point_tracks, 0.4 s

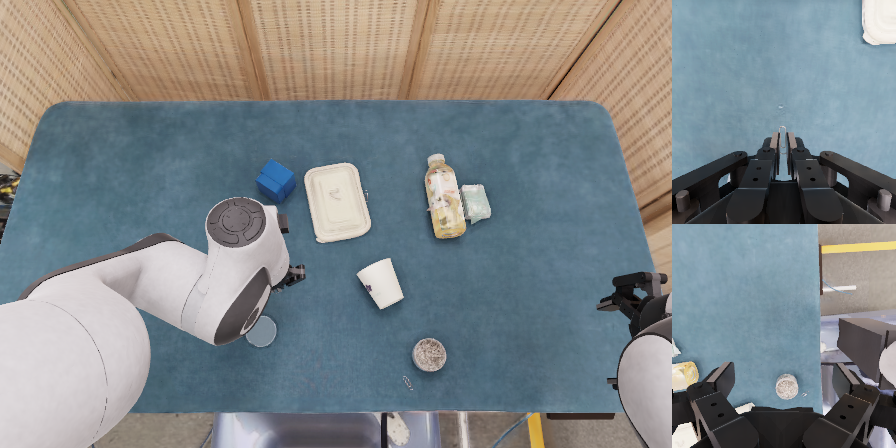R 352 153 533, 0 38 93, -9 92 -37, 85. L -116 116 796, 0 36 93, 99 -11 4, 6. Camera 853, 0 -36 -93
0: (684.0, 330.5, 0.422)
1: (605.4, 302.7, 0.553)
2: (618.2, 387.5, 0.514)
10: (265.0, 268.2, 0.685)
11: (282.0, 284.1, 0.797)
12: (268.2, 285.7, 0.796)

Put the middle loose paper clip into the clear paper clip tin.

0: (683.7, 330.2, 0.422)
1: (605.2, 302.5, 0.553)
2: (618.0, 387.3, 0.514)
10: (296.1, 280.3, 0.662)
11: (307.2, 295.1, 0.774)
12: (296.4, 296.1, 0.774)
